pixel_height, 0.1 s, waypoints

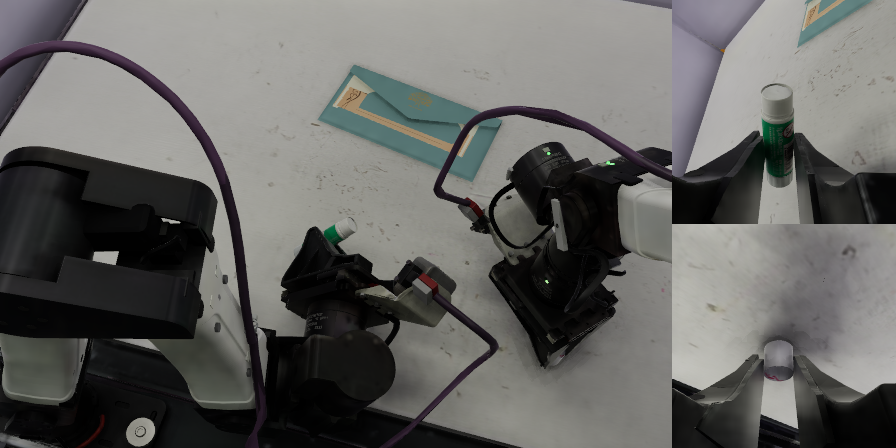R 230 679 262, -4 100 1, 86 3 52, 19. L -8 624 354, 15 3 99, 66 74 -12, 19. Camera 702, 0 86 52, 100 0 0

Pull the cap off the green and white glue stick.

R555348018499500496481 L327244077500500500481
